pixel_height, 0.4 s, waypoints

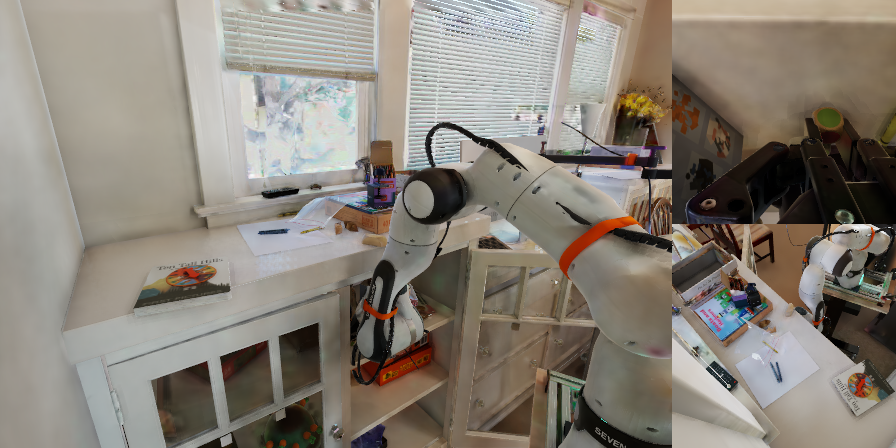R 31 677 914, -31 83 46, -84 -2 -54, 19. Camera 697, -1 29 96, 100 2 0

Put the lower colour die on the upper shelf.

R351339021501499499481
